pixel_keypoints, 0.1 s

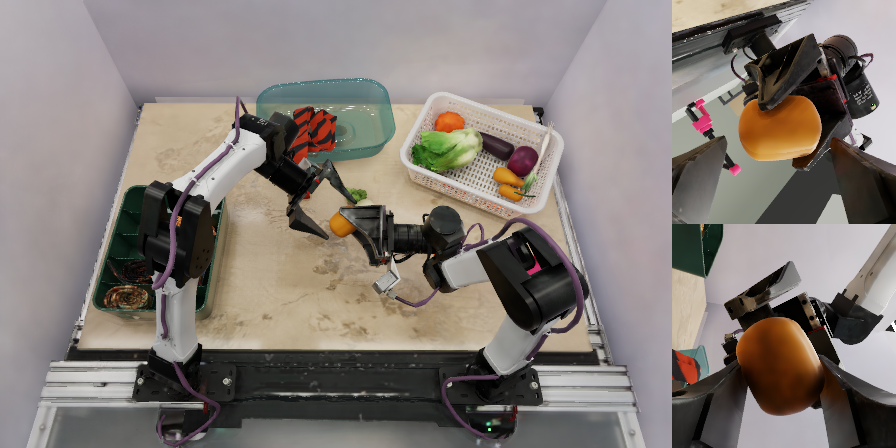R 17 -10 883, -100 -4 -3, 4 -26 -96, 55. L 1 -15 879, 78 56 28, 62 -75 -22, 85. Camera 977, 0 -48 -88

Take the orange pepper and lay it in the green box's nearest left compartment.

R569496500508499493510486507 L457440509524461507489525508
